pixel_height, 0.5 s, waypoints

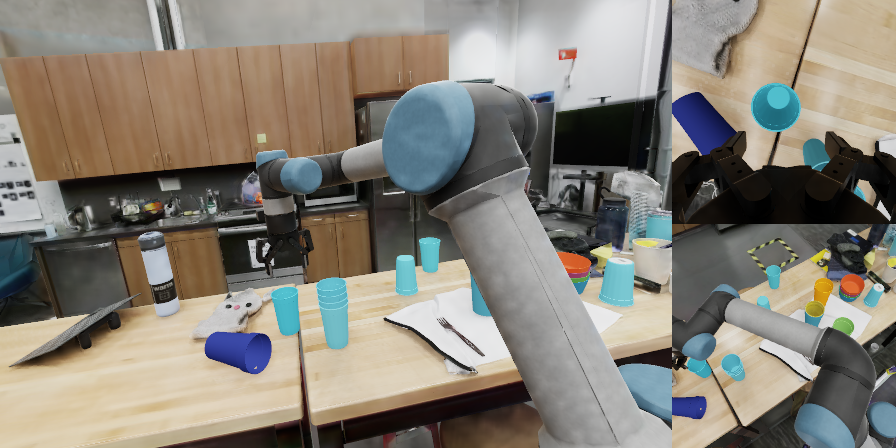R -156 309 793, 0 100 1, 91 -1 42, 85. Camera 495, -2 24 97, 100 10 0

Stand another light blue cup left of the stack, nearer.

R331276185500500500501
